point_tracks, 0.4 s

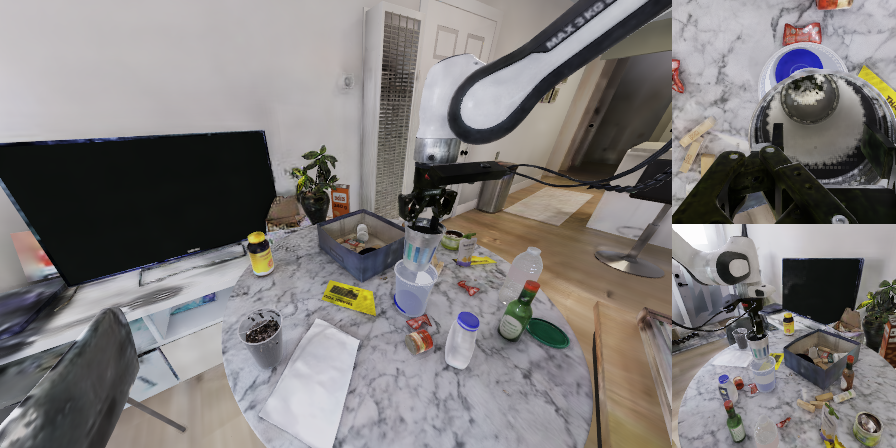R 219 13 541, 3 89 45, -97 13 -19, 61. Camera 529, -3 -89 -45
0: (430.2, 182.7, 0.487)
1: (436.5, 226.9, 0.549)
2: (407.9, 231.3, 0.533)

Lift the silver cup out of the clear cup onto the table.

0: (446.0, 178.0, 0.473)
1: (450.4, 223.7, 0.536)
2: (421.3, 228.1, 0.520)
